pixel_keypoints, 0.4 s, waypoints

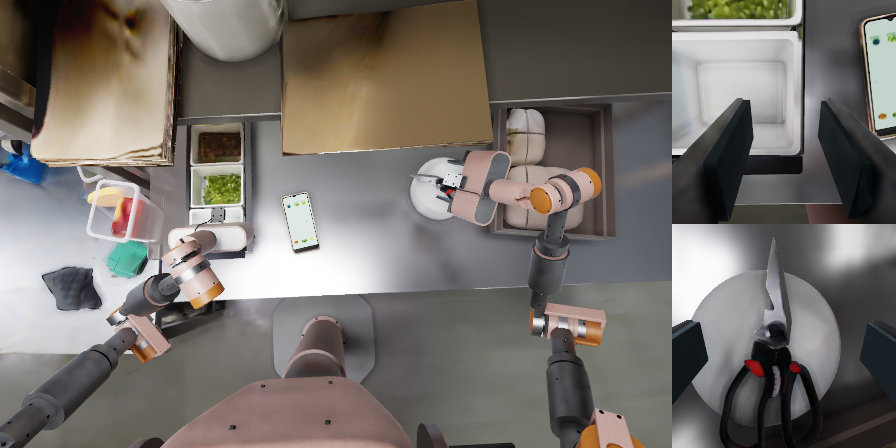R 263 -102 891, -26 -21 94, 26 -95 -14, 78. L -246 11 877, -1 -12 99, 100 -4 1, 33. Camera 1030, 0 -14 -99

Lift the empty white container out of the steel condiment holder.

R643445500 L385508540410505535391506536
